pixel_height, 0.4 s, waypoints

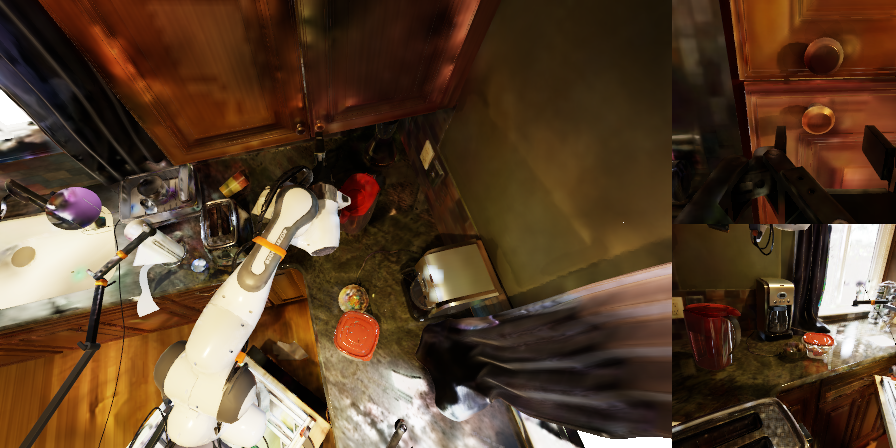R -49 745 599, -5 -1 100, 1 -100 -1, 56. Camera 1324, 0 91 41, 100 0 0

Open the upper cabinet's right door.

R320128583499500499501
